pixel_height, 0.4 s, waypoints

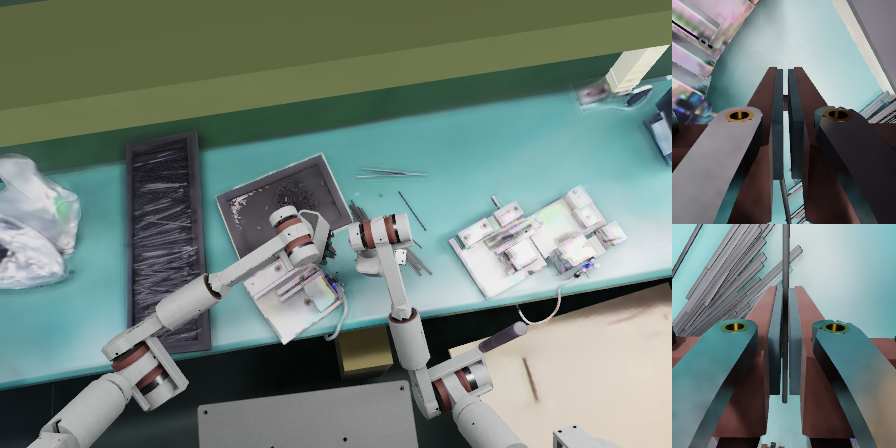R 107 1278 319, 21 97 11, -11 14 -98, 3. L -6 1302 345, 23 97 7, 24 -13 96, 2. Camera 1342, 1 95 30, 100 -1 0

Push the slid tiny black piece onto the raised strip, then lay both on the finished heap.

R379263057500513499499 L333254037500500499498
